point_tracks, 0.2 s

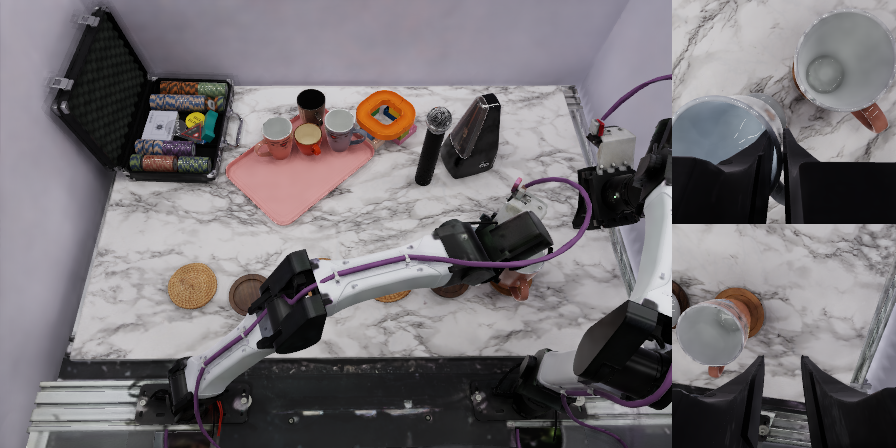R 438 -9 867, -11 2 99, 98 -16 11, 30. L 274 57 908, 42 -16 89, 78 57 -27, 9. Camera 947, 0 -49 -87
0: (634.9, 216.4, 0.747)
1: (573.3, 221.0, 0.864)
2: (599.7, 216.5, 0.869)
10: (474.2, 271.1, 0.801)
11: (492.2, 259.6, 0.904)
12: (478.7, 250.5, 0.912)

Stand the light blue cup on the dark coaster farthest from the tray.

0: (635.0, 216.4, 0.747)
1: (573.3, 221.0, 0.864)
2: (600.0, 216.5, 0.869)
10: (472.6, 278.3, 0.812)
11: (485.0, 264.7, 0.919)
12: (475.9, 258.3, 0.923)
